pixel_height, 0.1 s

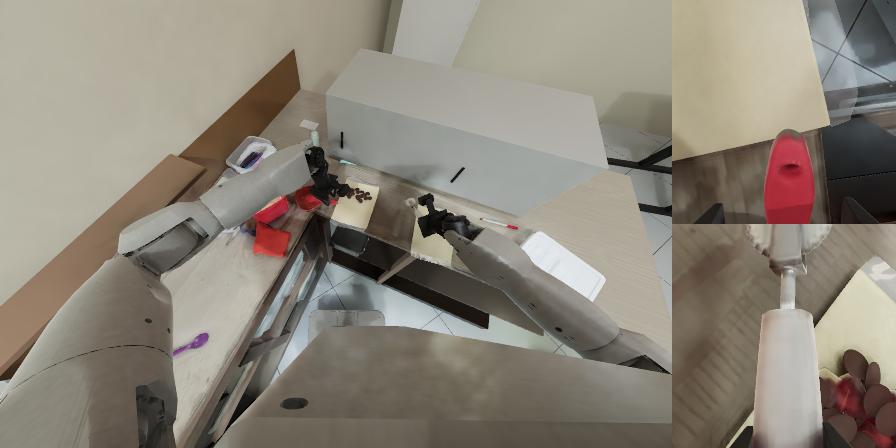R 335 654 327, 1 83 55, 92 -22 32, 25. L -28 636 414, 24 96 -14, -54 1 -84, 46. Base. Camera 741, -1 90 43, 100 1 0

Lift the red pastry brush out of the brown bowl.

R431220095499495495475 L330202092499500500501 B500500500
